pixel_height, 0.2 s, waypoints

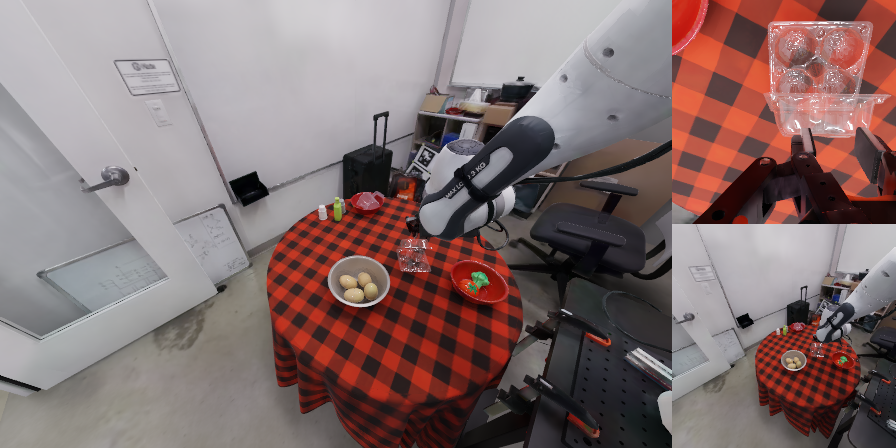R 259 484 528, 2 96 29, -100 0 8, 35. Camera 643, -3 63 78, 100 5 0

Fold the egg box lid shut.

R418230157490499500499
